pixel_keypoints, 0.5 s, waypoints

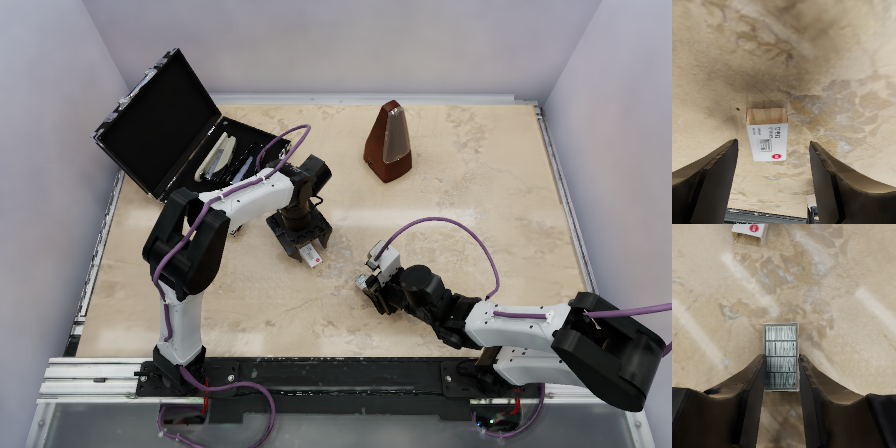R 76 134 970, -64 -27 72, 67 -65 36, 28. L -61 58 1022, 2 46 89, 83 -50 24, 58. Camera 955, 0 -48 -88

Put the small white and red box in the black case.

R577625500529602501541583499 L470505512489528511458556508
